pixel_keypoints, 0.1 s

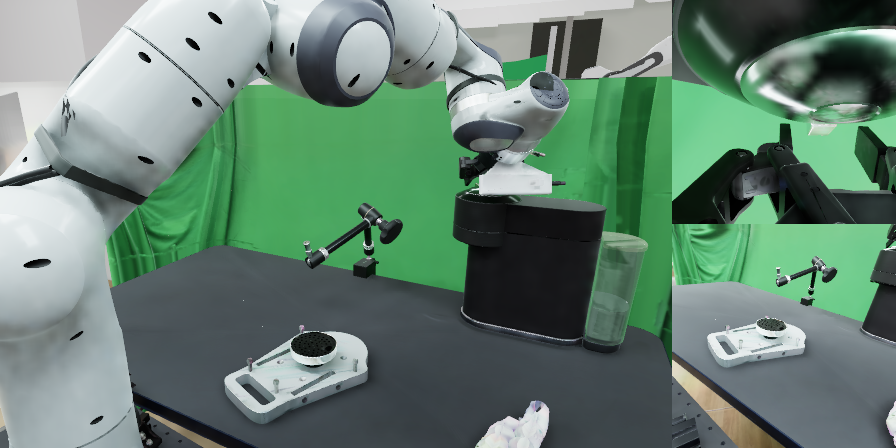R 331 -100 1004, -1 32 95, -100 -1 -1, 45. Camera 505, 0 -96 -28

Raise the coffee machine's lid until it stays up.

R661401506656437505631437505
